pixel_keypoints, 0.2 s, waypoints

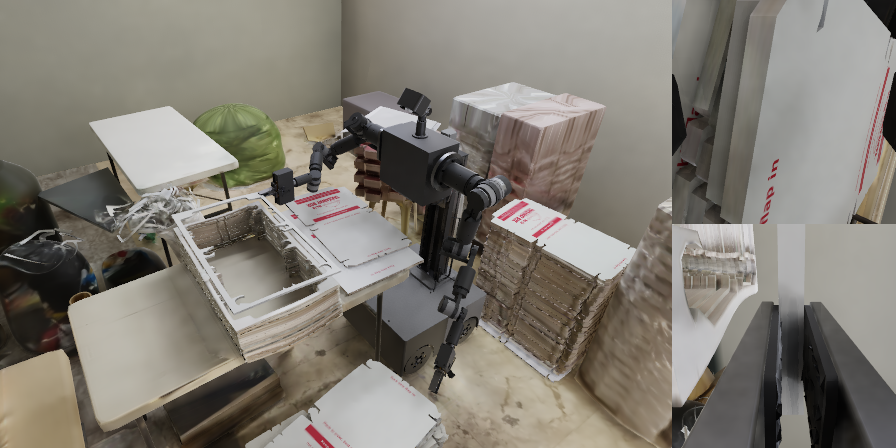R -331 -132 1962, -77 35 -53, 0 -84 -54, 6. L 364 612 1636, -43 86 -27, -29 -42 -86, 71. Camera 1198, 0 -83 -56

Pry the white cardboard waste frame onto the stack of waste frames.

R451446503429460502428456505 L609699501596743498598747504
